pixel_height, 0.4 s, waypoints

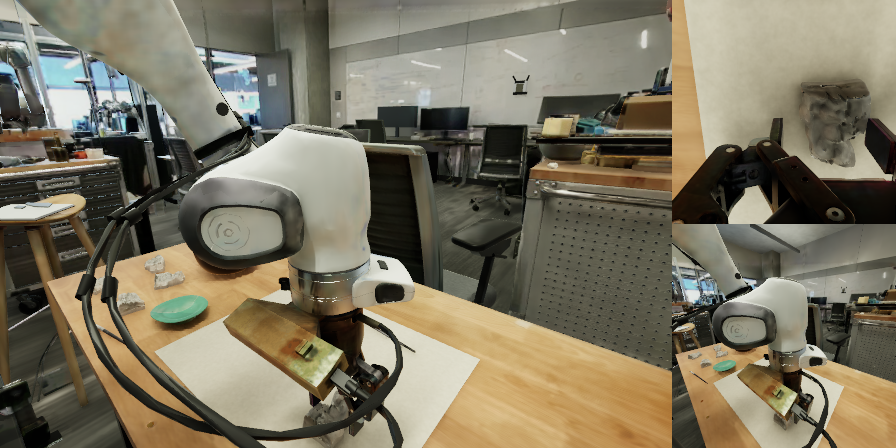R -8 358 329, 2 100 0, -76 1 66, 59. Camera 387, -1 31 95, 100 2 0

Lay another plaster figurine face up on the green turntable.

R327382076499501502499
